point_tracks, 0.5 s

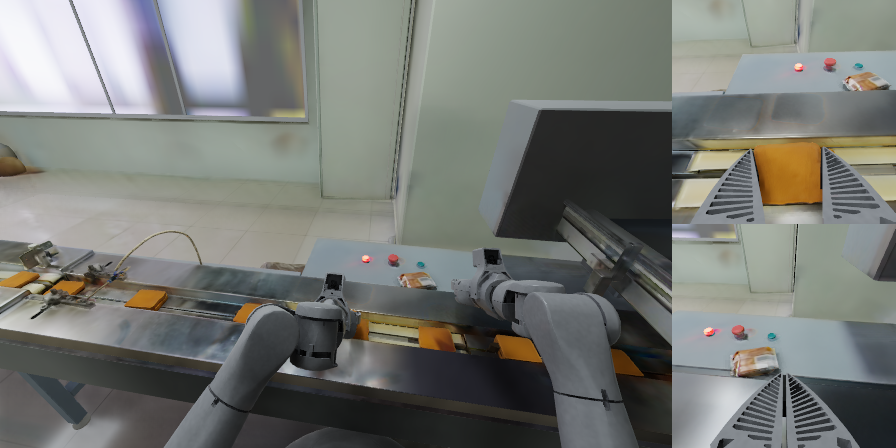R 336 165 755, 6 11 99, 100 3 -7, 0. L 9 237 715, 11 24 96, 99 8 -13, 84. Base. Camera 640, 0 -86 -50
0: (475.9, 288.8, 0.636)
1: (452.8, 283.0, 0.756)
2: (460.2, 283.3, 0.754)
10: (334.1, 318.0, 0.599)
11: (359.1, 316.3, 0.708)
12: (320.0, 311.5, 0.722)
base: (0.000, 0.000, 0.000)

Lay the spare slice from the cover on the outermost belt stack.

0: (475.9, 288.9, 0.636)
1: (452.8, 283.1, 0.756)
2: (460.2, 283.4, 0.754)
10: (350.6, 322.1, 0.609)
11: (372.6, 319.2, 0.718)
12: (334.2, 314.7, 0.732)
